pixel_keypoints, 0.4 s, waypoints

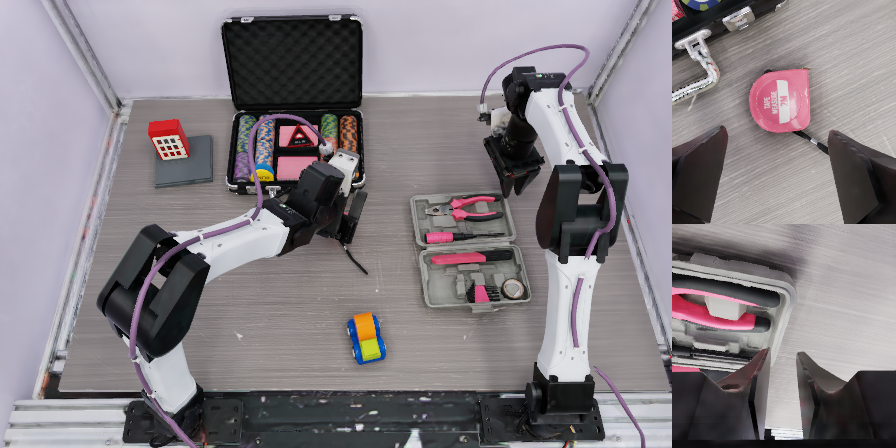R 351 -70 1064, 3 49 87, 96 -26 11, 19. L -6 -14 1036, 31 -22 93, 91 35 -22, 76. Camera 971, -2 -49 -87

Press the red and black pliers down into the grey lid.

R694389497666446498688443494 L480505512525489508477465508
